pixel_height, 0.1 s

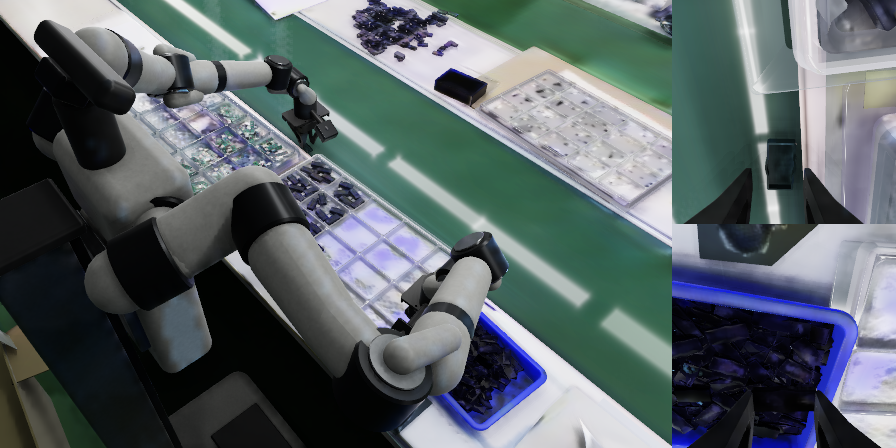R 163 881 556, 1 100 1, -73 0 69, 31. L -75 964 1171, -1 100 0, -81 -1 -58, 27. Camera 981, 0 74 68, 100 0 0

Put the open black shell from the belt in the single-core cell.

R429332098500500500491 L307144011500500499501
